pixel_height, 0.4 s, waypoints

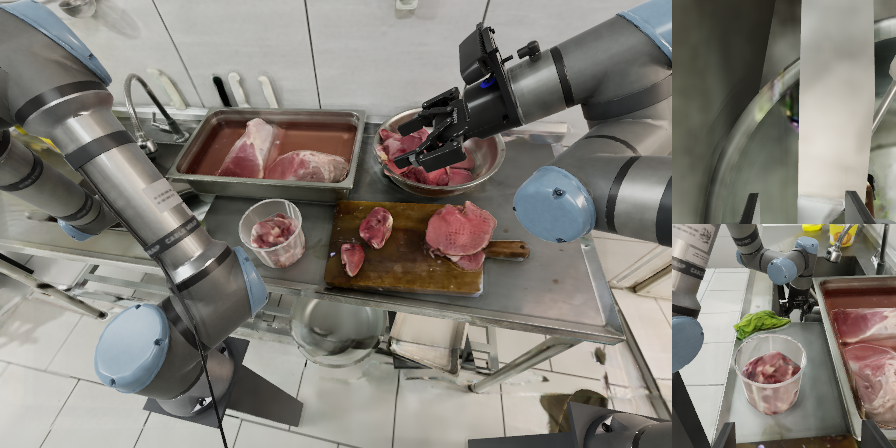R 71 340 397, -82 55 17, 20 0 98, 76. L -628 789 575, -9 99 -10, 0 10 100, 54. Camera 919, -8 81 59, 100 10 0

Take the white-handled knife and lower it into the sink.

R400147580500500499501 L147212252500500500500
